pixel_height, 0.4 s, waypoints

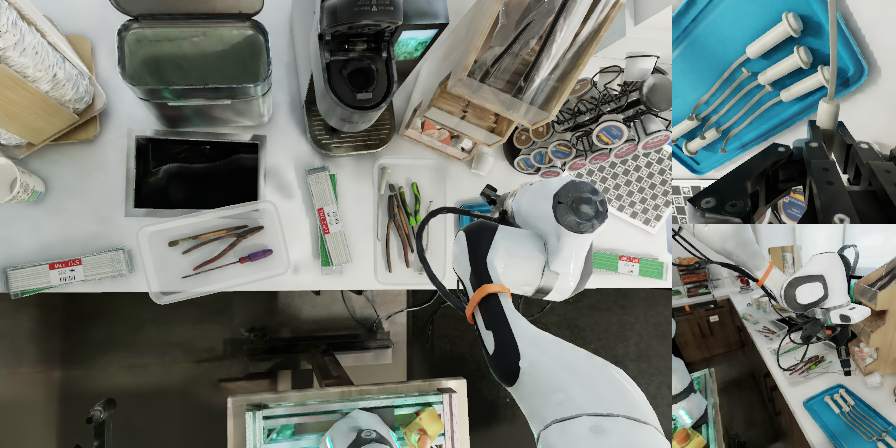R 479 784 85, 26 96 10, -79 16 59, 15. Camera 891, 16 98 6, 99 -16 0

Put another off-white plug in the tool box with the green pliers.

R446186105499439491485
